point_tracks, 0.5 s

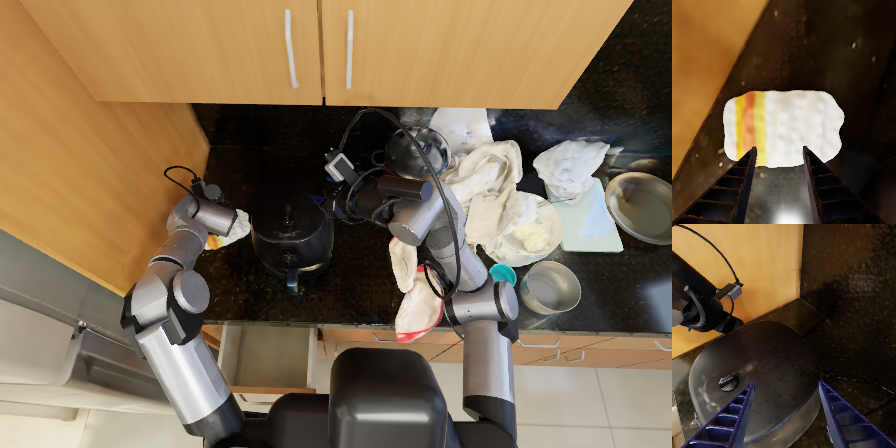R -34 -84 908, -70 -24 67, 59 -73 36, 60. L -347 -4 1159, -20 2 98, 90 -40 19, 44. Camera 1122, -1 -44 -90
0: (359.8, 197.5, 0.827)
1: (310.8, 199.7, 0.894)
2: (331.5, 175.8, 0.922)
10: (214.6, 221.9, 1.041)
11: (229.0, 218.5, 1.165)
12: (208.4, 227.0, 1.153)

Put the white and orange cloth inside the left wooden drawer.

0: (359.8, 197.6, 0.827)
1: (310.8, 199.8, 0.894)
2: (331.6, 175.7, 0.922)
10: (216.6, 223.4, 1.068)
11: (230.5, 220.1, 1.191)
12: (210.6, 228.1, 1.180)
